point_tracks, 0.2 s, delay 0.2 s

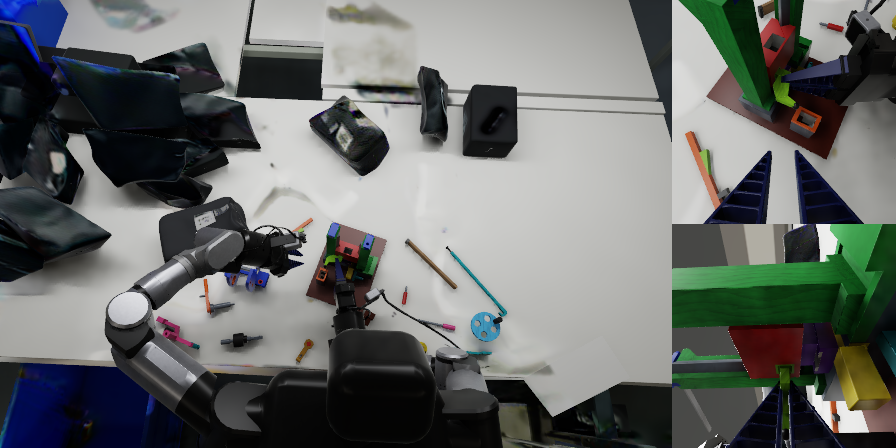R 5 112 1252, -10 -92 37, -4 38 92, 8. L -102 101 1204, 66 19 72, 15 91 -38, 24. Camera 1298, 2 -38 -93
0: (341.8, 301.2, 1.207)
1: (337.8, 260.1, 1.239)
2: (337.4, 262.9, 1.265)
10: (268.3, 253.2, 1.117)
11: (301.7, 266.4, 1.195)
12: (299.9, 251.9, 1.212)

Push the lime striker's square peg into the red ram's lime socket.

0: (342.2, 300.0, 1.209)
1: (338.1, 259.4, 1.244)
2: (337.8, 261.4, 1.263)
10: (268.3, 253.2, 1.117)
11: (301.7, 266.4, 1.195)
12: (299.8, 251.8, 1.212)
